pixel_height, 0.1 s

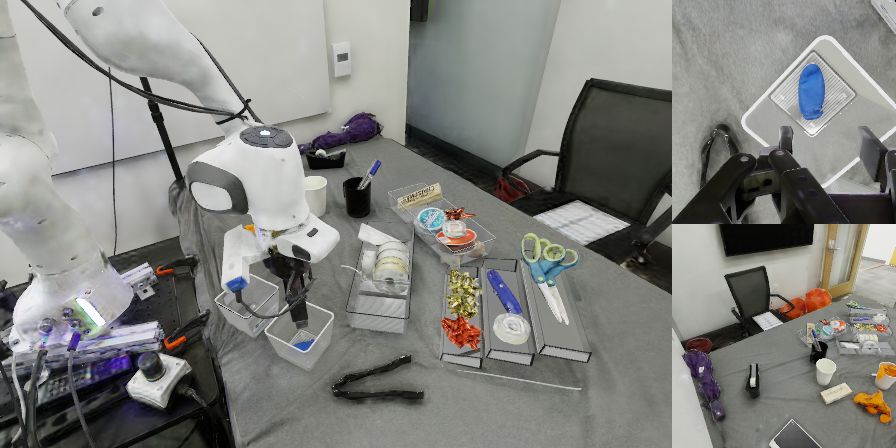R -104 514 462, 1 100 -1, -20 1 98, 52. Camera 628, -4 57 82, 100 7 0

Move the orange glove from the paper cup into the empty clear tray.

R295308118501501501500
